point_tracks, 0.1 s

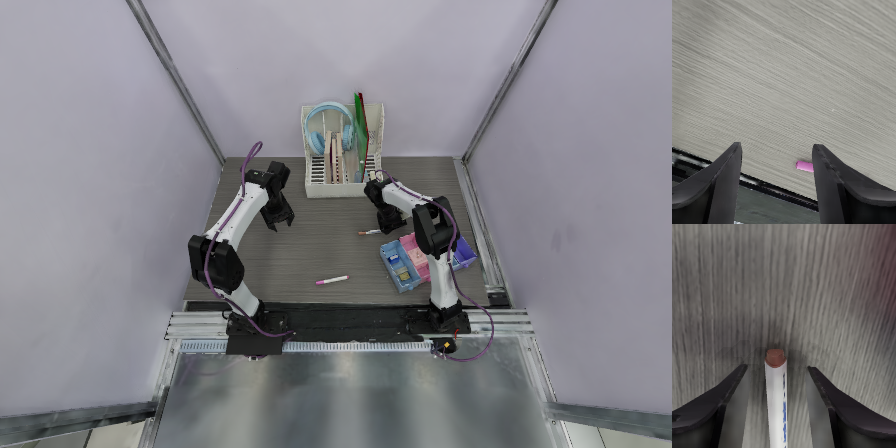R 207 15 1073, 43 43 79, 9 85 -51, 35. L -188 3 927, -9 33 94, 87 -43 24, 42. Camera 966, -3 -50 -86
0: (378.4, 213.9, 0.978)
1: (386.2, 222.0, 1.087)
2: (388.7, 233.7, 1.059)
10: (277.8, 211.8, 0.815)
11: (289.9, 221.0, 0.935)
12: (273.6, 228.8, 0.920)

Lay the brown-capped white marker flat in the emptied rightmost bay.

0: (377.7, 214.4, 0.983)
1: (385.3, 222.2, 1.093)
2: (388.1, 234.0, 1.065)
10: (277.8, 211.8, 0.815)
11: (289.8, 221.0, 0.935)
12: (273.7, 228.7, 0.920)
